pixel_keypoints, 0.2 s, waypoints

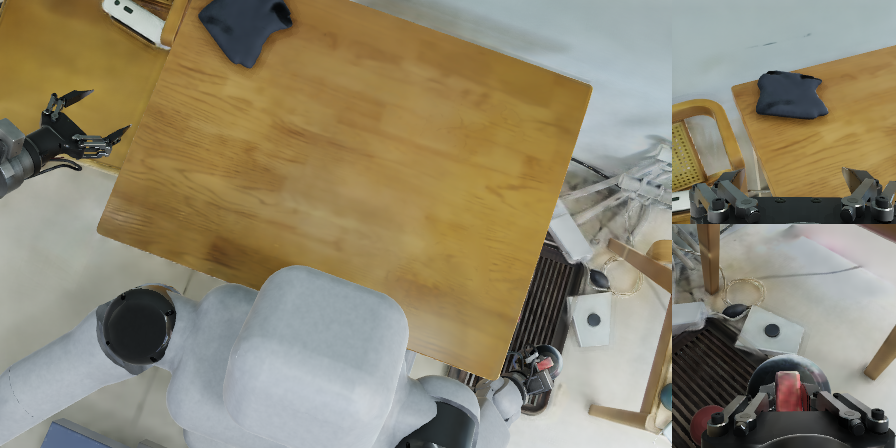R 500 332 1848, 55 -11 83, 40 91 -14, 22. L -383 -194 1314, 53 -50 69, 74 67 -9, 88. Camera 2171, 0 -15 -99

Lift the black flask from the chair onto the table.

R707718475718682476723693477 L220373499298359499253297499
